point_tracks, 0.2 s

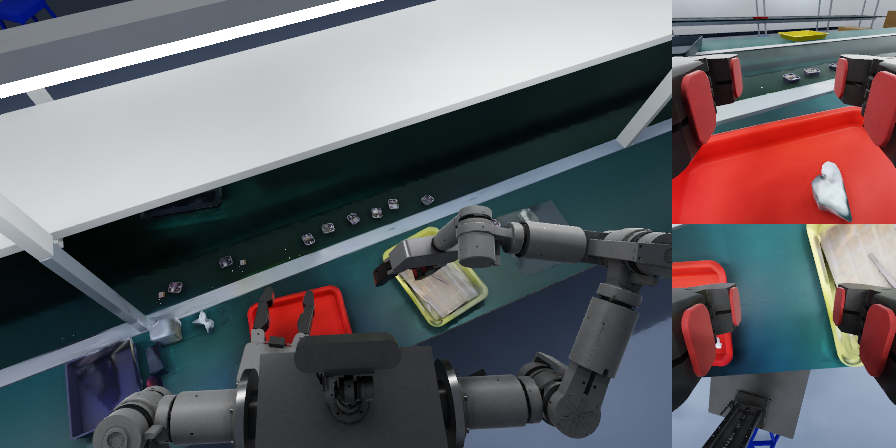R 184 155 1199, -19 38 90, 96 -10 25, 106. L -145 222 1251, 11 -74 66, 99 11 -4, 106. Camera 1293, -2 -53 -85
0: (413.0, 264.5, 1.091)
1: (378.3, 279.0, 1.183)
2: (417.6, 273.5, 1.215)
10: (281.5, 331.4, 1.172)
11: (309.5, 298.3, 1.249)
12: (269.2, 293.4, 1.254)

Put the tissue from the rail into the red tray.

0: (413.0, 264.5, 1.091)
1: (378.2, 279.0, 1.184)
2: (417.6, 273.5, 1.215)
10: (278.1, 330.5, 1.169)
11: (305.3, 296.5, 1.246)
12: (264.7, 292.6, 1.249)
